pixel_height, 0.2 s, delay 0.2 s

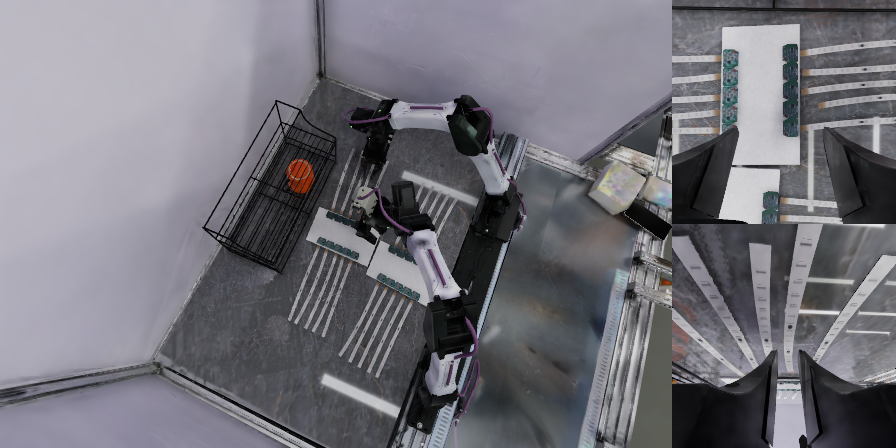R 119 1116 541, -7 98 -20, 95 1 -32, 18. L 87 1026 340, -71 65 29, 38 1 92, 80. Camera 1142, 1 95 31, 100 -1 0

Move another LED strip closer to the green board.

R369176008499500498499 L363221114500500500501
